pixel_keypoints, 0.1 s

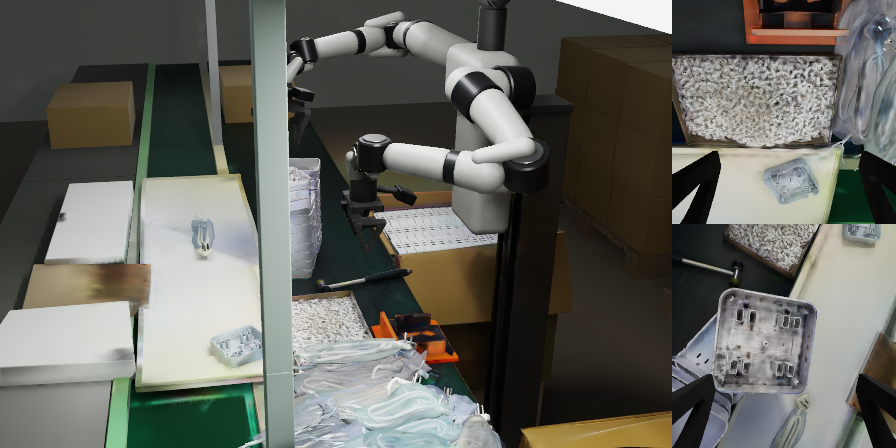R -133 -211 2046, 2 100 -10, -77 -4 -63, 89. L 55 30 1743, 0 93 37, 20 37 -91, 89. Camera 944, 0 -93 -38

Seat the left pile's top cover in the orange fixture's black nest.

R447308501470380500432379503
